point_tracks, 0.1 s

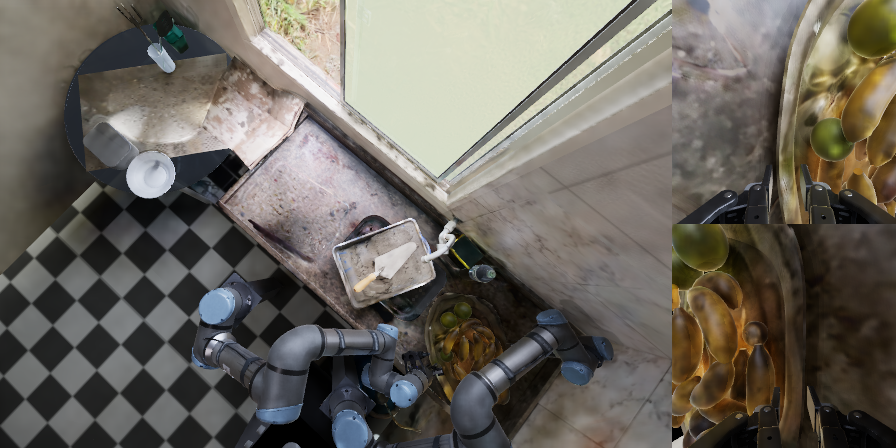R 694 478 1289, -52 26 81, 81 -15 57, 30. L 380 563 1281, 56 8 83, 80 -33 -50, 30. Camera 1382, 0 -13 -99
0: (542.3, 345.8, 1.191)
1: (507.8, 346.8, 1.275)
2: (514.1, 342.2, 1.303)
10: (422.2, 376.2, 1.182)
11: (438.4, 366.1, 1.269)
12: (426.4, 367.4, 1.294)

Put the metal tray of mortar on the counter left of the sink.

0: (550.6, 344.9, 1.125)
1: (514.4, 343.4, 1.218)
2: (522.6, 339.8, 1.242)
10: (415.3, 380.1, 1.130)
11: (433.1, 369.9, 1.216)
12: (420.4, 370.5, 1.242)
